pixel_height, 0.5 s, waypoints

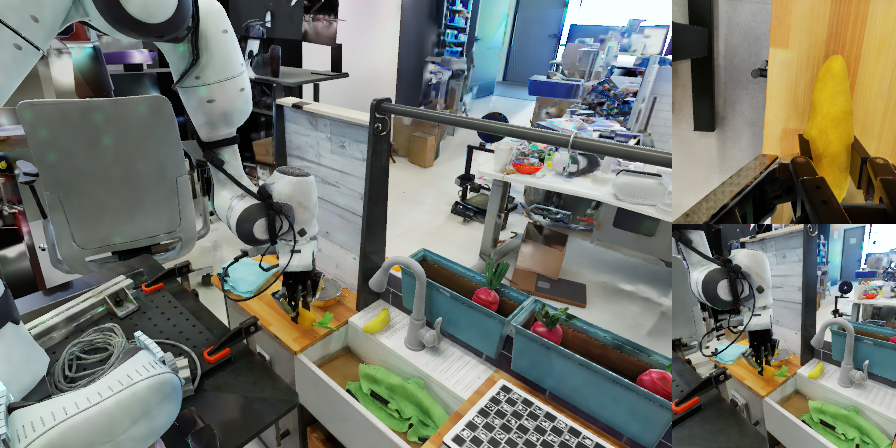R -81 609 751, -1 100 1, 68 0 74, 27. Camera 663, 0 45 89, 100 0 0

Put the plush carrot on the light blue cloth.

R258264084499479499474
